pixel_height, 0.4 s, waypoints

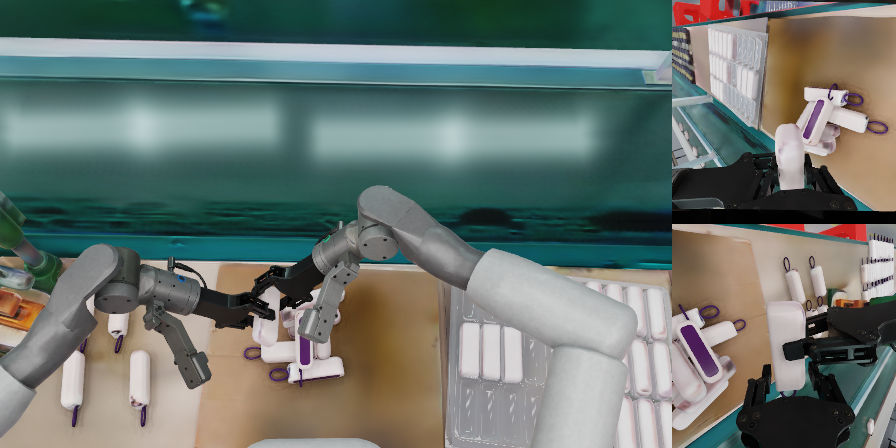R -103 981 355, -69 71 -17, -73 -66 17, 47. L -112 974 316, 72 69 0, -68 71 -16, 28. Camera 1197, 1 89 45, 100 -1 0

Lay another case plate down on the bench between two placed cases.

R280292233500500499504 L250322214501499505472
